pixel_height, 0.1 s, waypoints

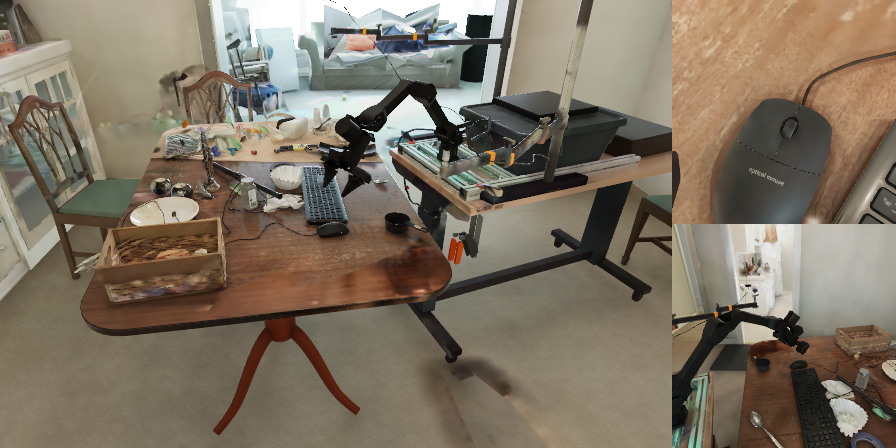R -4 616 1266, -48 77 -42, -66 1 76, 85. Camera 758, 0 51 86, 100 0 0

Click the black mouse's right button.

done
